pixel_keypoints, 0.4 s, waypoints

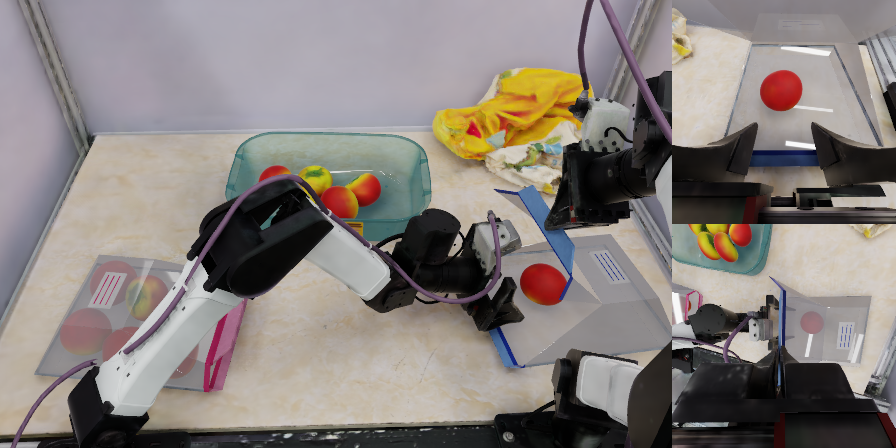R 294 -6 764, -31 11 95, 95 3 31, 4. L 275 111 918, 95 7 30, 18 66 -73, 86. Camera 750, 0 -72 -69

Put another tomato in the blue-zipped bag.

R785478499710498500722499498 L569527417654578423627499430
